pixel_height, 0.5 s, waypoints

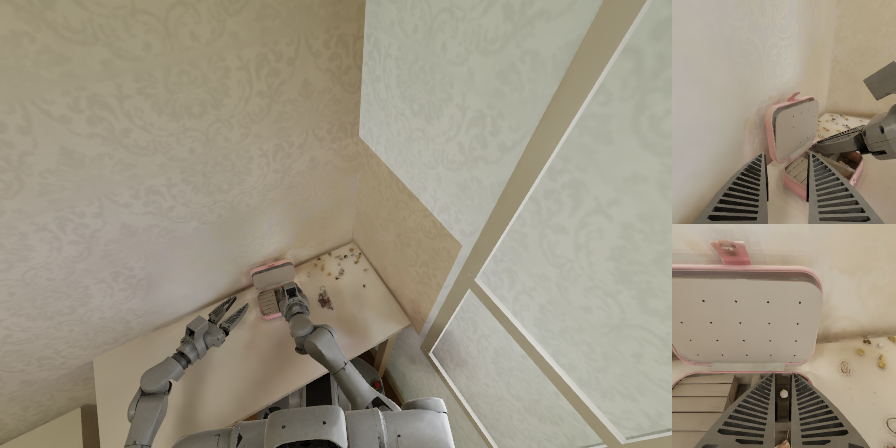R -195 1182 638, -26 57 78, 95 0 32, 15. L -351 1102 533, 49 24 84, 86 0 -50, 46. Camera 1214, -1 78 63, 100 1 0

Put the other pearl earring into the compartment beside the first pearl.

R301284072507494502499 L239304112500500500501
